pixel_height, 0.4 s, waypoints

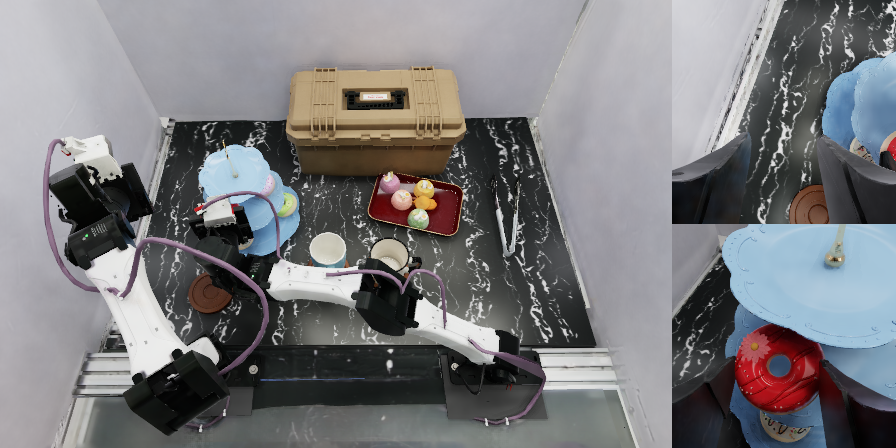R -271 775 491, -22 4 97, 97 1 22, 59. L -427 662 458, -27 48 84, 95 -1 31, 49. Camera 947, -2 86 51, 100 3 0

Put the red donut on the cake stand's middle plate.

R226214154500499496493 L129198286500500500501
